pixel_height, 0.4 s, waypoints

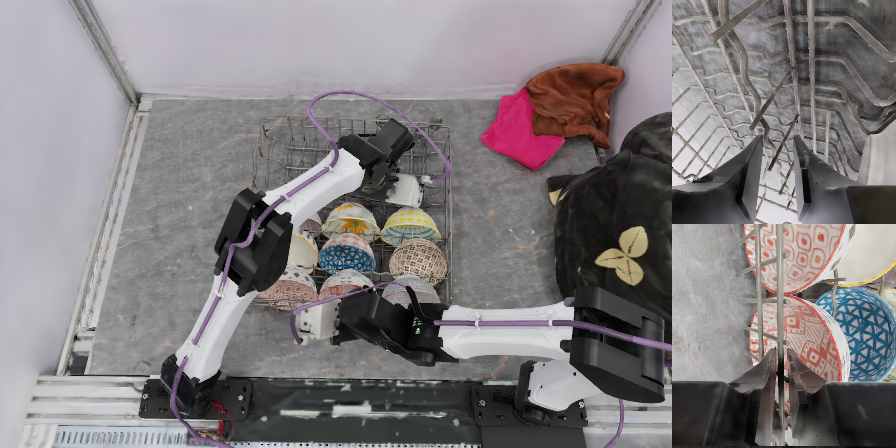R -3 888 308, -61 64 47, 8 -54 84, 11. L 30 904 587, 9 92 38, -23 39 -89, 24. Camera 978, -2 88 48, 100 2 0

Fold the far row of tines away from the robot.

R339304090499499502489 L355182072501499500476
